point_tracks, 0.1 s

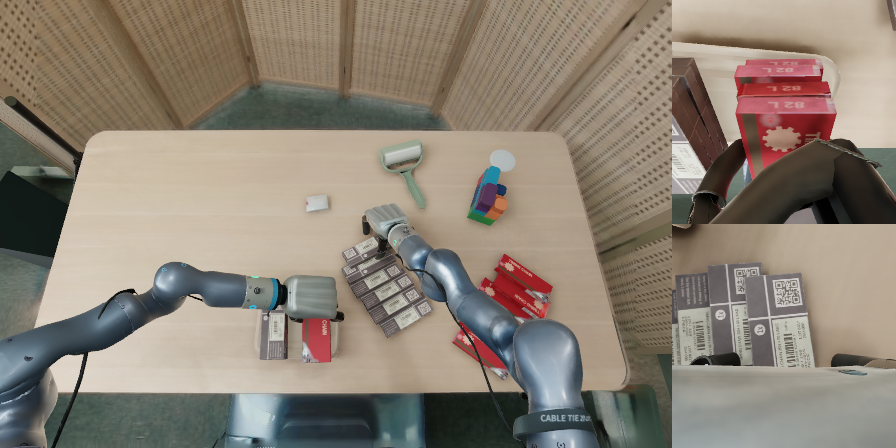R 91 52 911, -36 66 66, -32 -75 58, 70, tips -21 85 127, -37 142 137, -41 83 88, -49 72 69, -62 80 53. L -42 199 772, 1 72 69, 100 -2 0, 55, tips 16 85 124, 31 131 140, 31 77 82, 45 70 68, 61 81 61. Camera 897, 0 -36 -93
0: (395.0, 211.8, 0.832)
1: (379.7, 259.2, 0.885)
2: (366.0, 230.9, 0.937)
3: (-0.021, 0.085, 0.127)
4: (-0.037, 0.142, 0.137)
5: (-0.041, 0.083, 0.088)
6: (-0.049, 0.072, 0.069)
7: (-0.062, 0.080, 0.053)
10: (313.0, 283.5, 0.689)
11: (334.0, 317.5, 0.772)
12: (298.5, 318.3, 0.772)
13: (0.016, 0.085, 0.124)
14: (0.031, 0.131, 0.140)
15: (0.031, 0.077, 0.082)
16: (0.045, 0.070, 0.068)
17: (0.061, 0.081, 0.061)

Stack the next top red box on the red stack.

0: (394.7, 213.4, 0.838)
1: (376.1, 253.5, 0.903)
2: (368.8, 238.6, 0.931)
3: (-0.019, 0.093, 0.120)
4: (-0.037, 0.131, 0.137)
10: (313.1, 283.6, 0.689)
11: (337.0, 317.5, 0.773)
12: (295.5, 318.3, 0.772)
